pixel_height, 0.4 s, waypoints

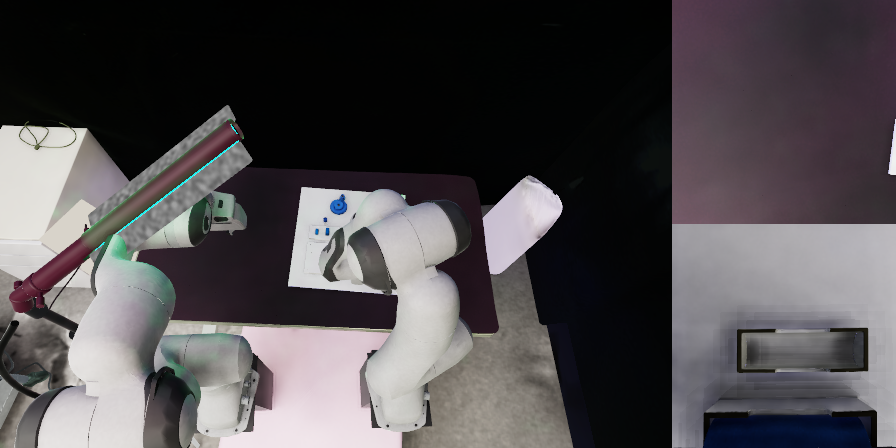R 98 1198 491, 0 100 0, -8 0 -100, 57. L -309 937 462, 2 100 0, 100 -2 4, 78. Camera 1236, 2 89 46, 100 -2 0

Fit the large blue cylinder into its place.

R358260039500500500515
